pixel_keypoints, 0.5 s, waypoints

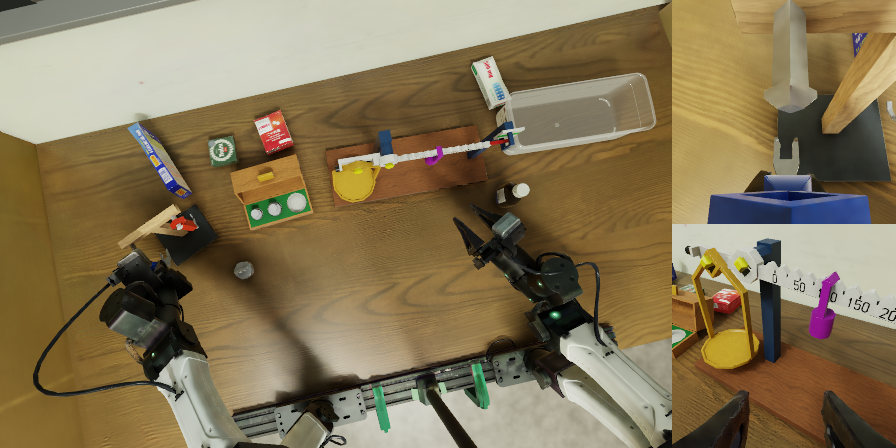R 253 -15 744, -63 -72 29, 76 -64 5, 37. L -369 92 800, -42 -51 75, 81 -58 6, 14. Camera 935, -1 -9 -100

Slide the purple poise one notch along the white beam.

R677558500620502500640477500 L326617503326556502318564504
